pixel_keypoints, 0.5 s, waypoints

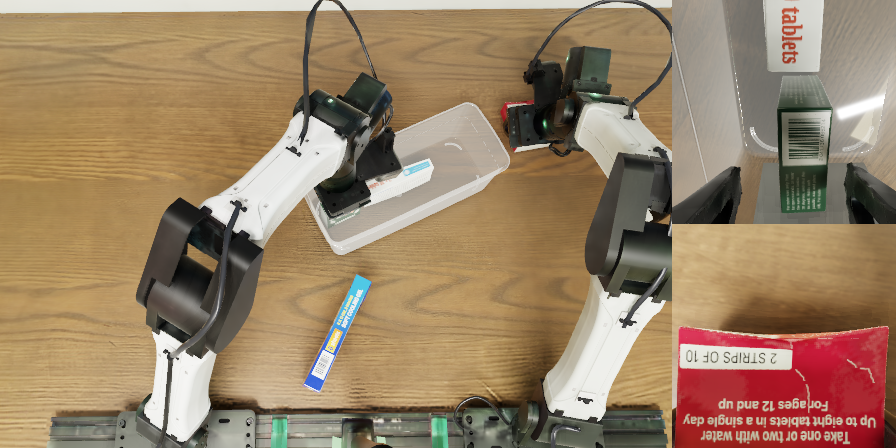R 338 -176 995, -10 -13 99, 98 -17 8, 68. L 2 -43 880, 3 28 96, 43 86 -27, 48. Camera 900, 0 -32 -95

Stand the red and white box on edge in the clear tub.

R746333397678325400725310404 L496405427516473440495409438
